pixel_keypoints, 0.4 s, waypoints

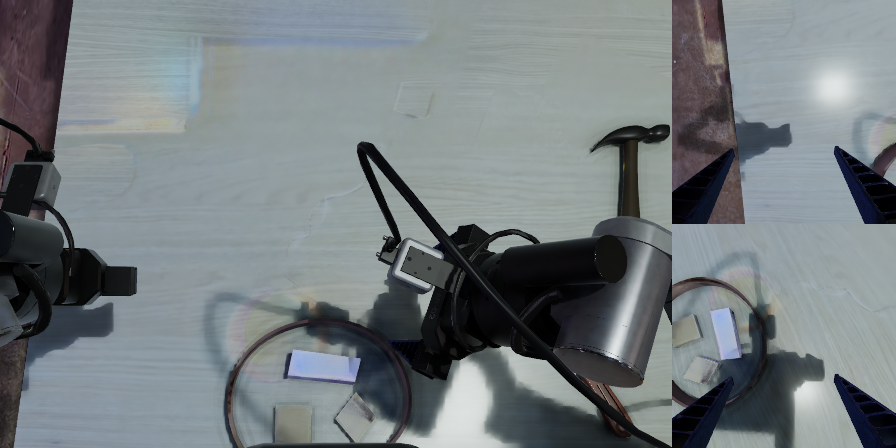R 84 88 759, -54 9 84, 35 -88 32, 102. L -290 62 728, -5 5 100, 100 2 5, 103. Camera 902, 6 -33 -94

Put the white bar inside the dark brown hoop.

R681574497580641500625502500 L196589500298584500182582500
